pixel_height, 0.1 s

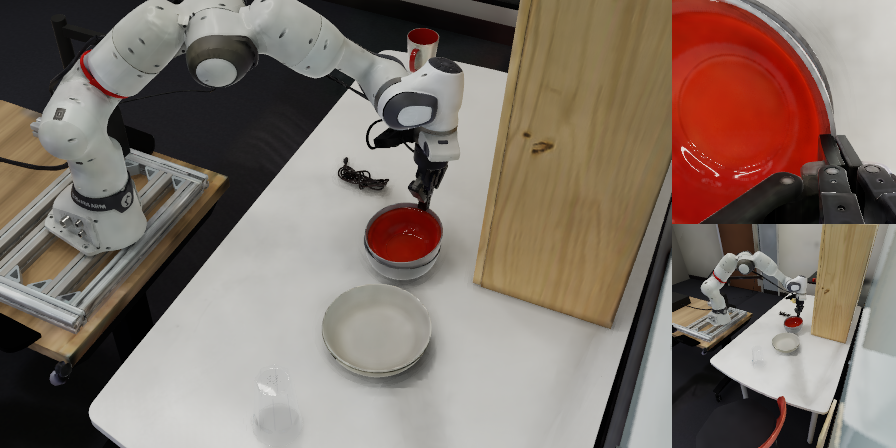R 195 1292 1375, -5 99 -11, 58 11 80, 2. Camera 1406, 0 70 71, 100 0 0

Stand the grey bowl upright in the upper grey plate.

R405185181516495493498
